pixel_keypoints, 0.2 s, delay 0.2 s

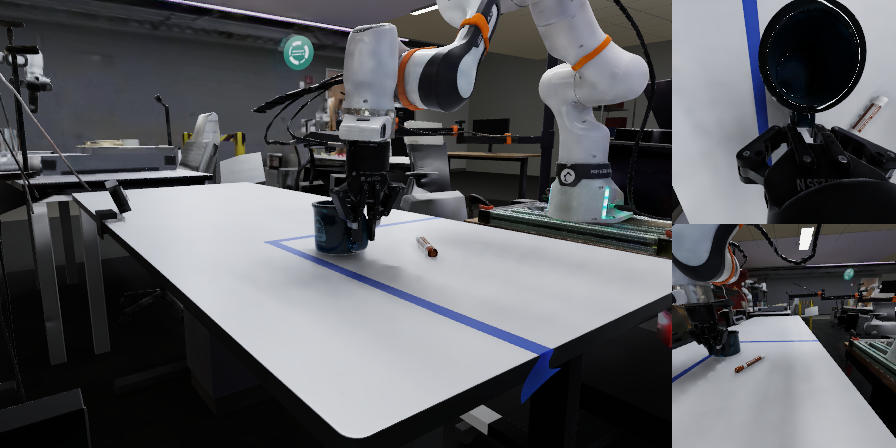R 49 18 825, -4 96 27, 86 -10 50, 26. Camera 218, -1 -98 -19

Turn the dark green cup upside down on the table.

R533416505515518496543512509
